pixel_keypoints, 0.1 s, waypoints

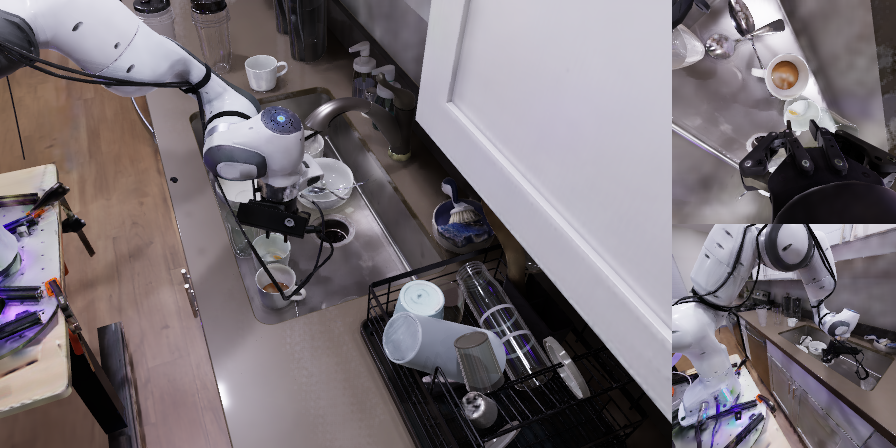R -130 23 1178, -11 59 80, -97 -22 3, 37. Camera 805, 0 -70 -72

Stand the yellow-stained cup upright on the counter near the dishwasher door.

R452470506463522506441516506
